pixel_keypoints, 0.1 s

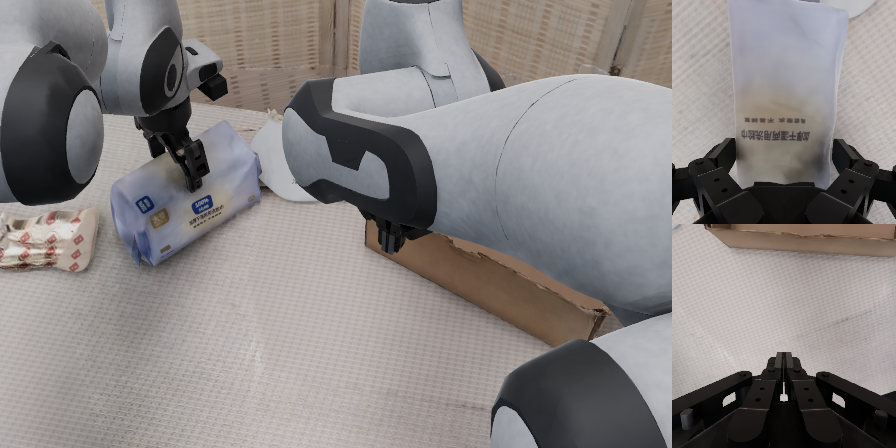R 63 15 937, -1 64 76, 85 41 -34, 1. L -235 -81 1230, 0 64 77, 68 57 -47, 85. Camera 991, 0 -64 -77

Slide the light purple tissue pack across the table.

R559405508546512506560520508 L331340511365458510323401510
